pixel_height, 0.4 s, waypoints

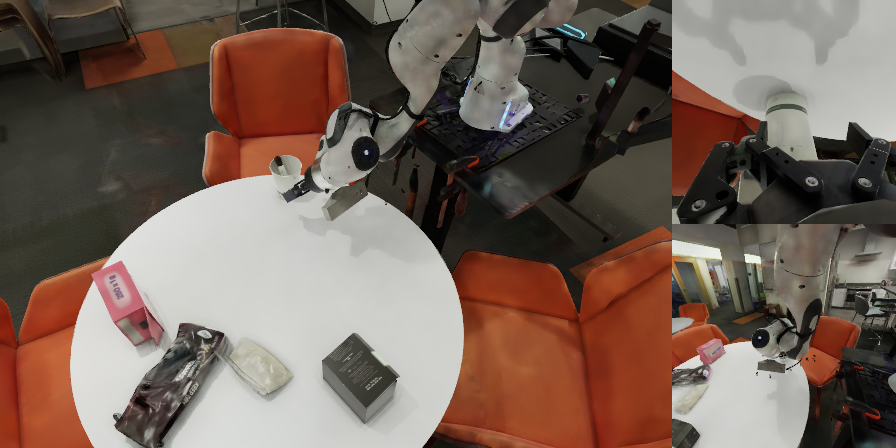R -95 893 896, -47 76 45, -71 -2 -71, 85. Camera 972, 1 76 65, 100 -1 0

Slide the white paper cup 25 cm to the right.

R301163173493501489503
